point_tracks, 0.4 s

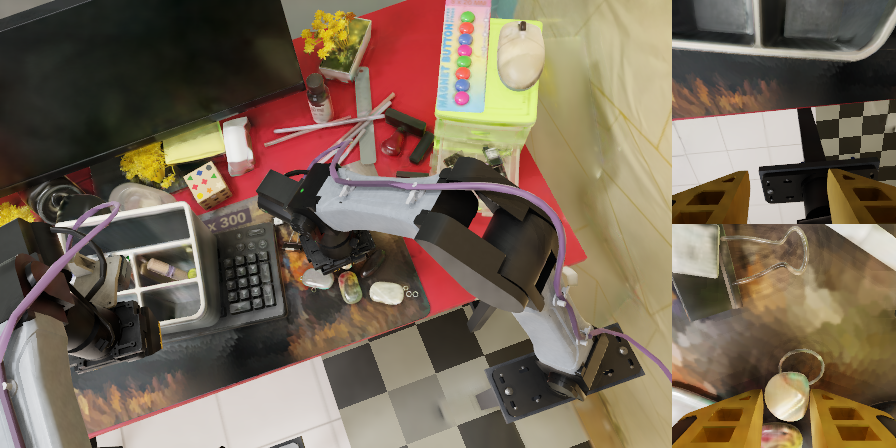R 13 58 894, 14 37 92, 93 -37 1, 20. L -259 154 690, 11 36 92, 97 -26 -2, 36. Camera 865, -11 -35 -93
0: (333.4, 233.0, 0.784)
1: (332.3, 263.7, 0.894)
2: (355.0, 254.7, 0.894)
10: (79.5, 327.6, 0.579)
11: (152.6, 339.8, 0.689)
12: (110.3, 351.0, 0.690)

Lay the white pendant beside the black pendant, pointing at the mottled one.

0: (330.4, 230.0, 0.780)
1: (333.5, 257.4, 0.891)
2: (345.0, 253.1, 0.891)
10: (79.5, 327.7, 0.579)
11: (152.9, 339.9, 0.689)
12: (110.0, 351.2, 0.690)
